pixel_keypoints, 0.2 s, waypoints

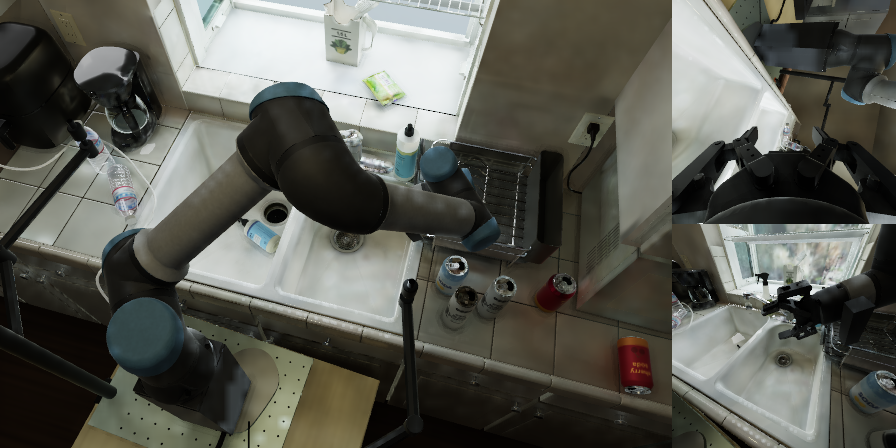R 31 4 1173, -91 32 25, -33 -24 -91, 85. Camera 1210, 0 -50 -86

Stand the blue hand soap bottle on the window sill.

R531466518496501523484508514
